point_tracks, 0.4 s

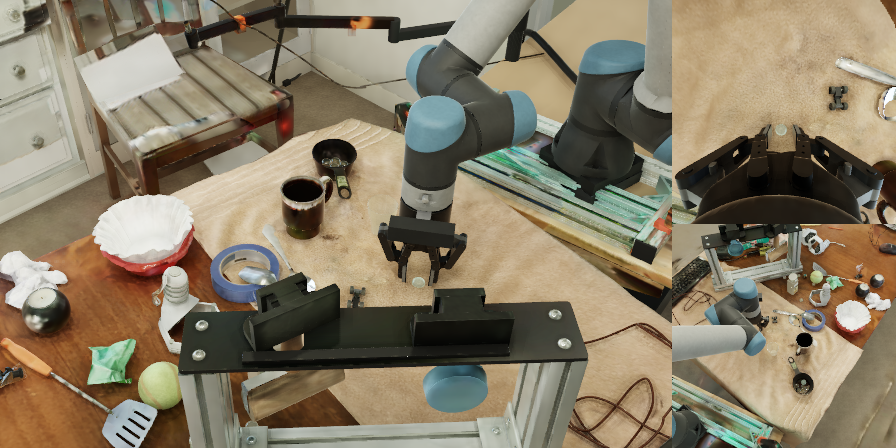R 129 76 1239, -1 75 66, -98 -13 13, 34. Camera 910, 0 -75 -67
0: (424.9, 214.3, 1.160)
1: (435.6, 274.8, 1.236)
2: (401.3, 270.0, 1.243)

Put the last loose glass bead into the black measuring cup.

0: (424.7, 218.3, 1.166)
1: (436.5, 277.7, 1.243)
2: (402.1, 273.1, 1.251)
